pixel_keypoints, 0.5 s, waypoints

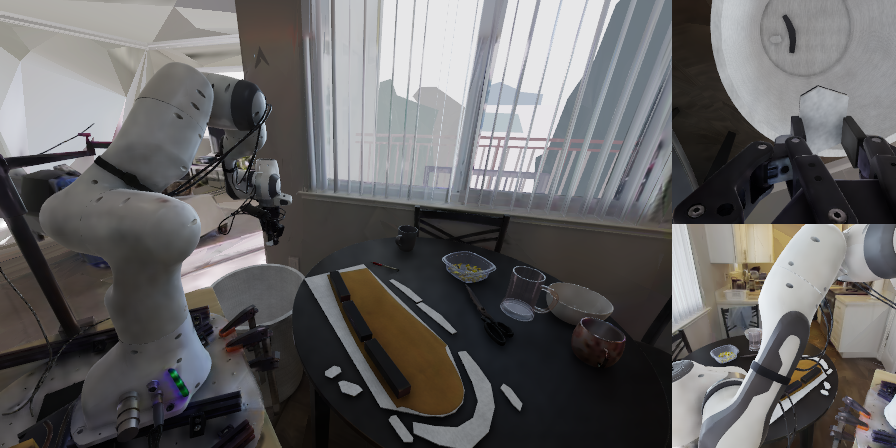R -269 71 1155, -3 91 41, -77 -29 57, 32. Camera 627, 0 -92 -39

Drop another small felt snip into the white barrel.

R436486500440527506437524490
